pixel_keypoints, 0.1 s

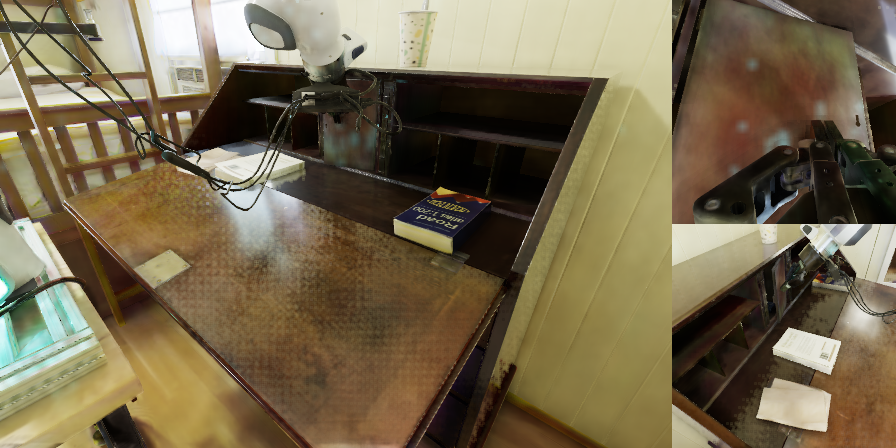R 4 -271 835, 15 31 94, -98 -5 17, 1. Camera 284, 0 -88 -47

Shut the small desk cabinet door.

R492293531502342527497341526
